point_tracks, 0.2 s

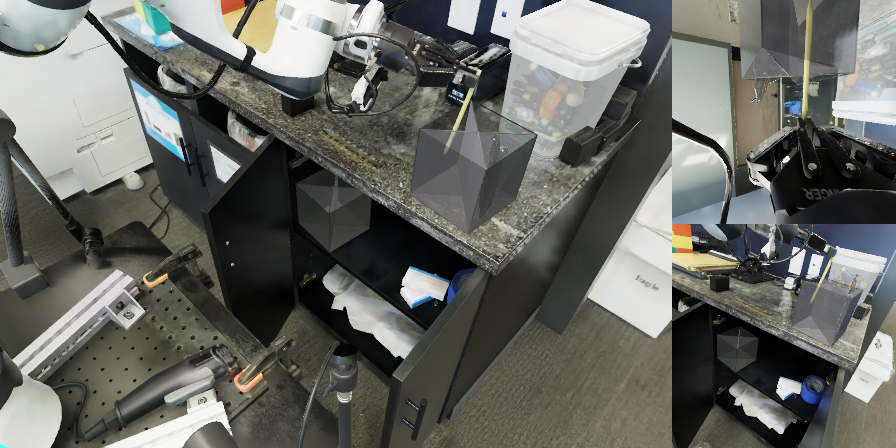R 229 -250 849, 92 40 -6, 33 -66 67, 7. Camera 1055, 0 -70 -71
0: (405.1, 51.6, 0.856)
1: (468.8, 81.7, 0.840)
2: (471.2, 74.3, 0.858)

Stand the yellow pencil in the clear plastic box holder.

0: (400.8, 70.5, 0.884)
1: (462.6, 99.2, 0.870)
2: (464.6, 93.4, 0.883)
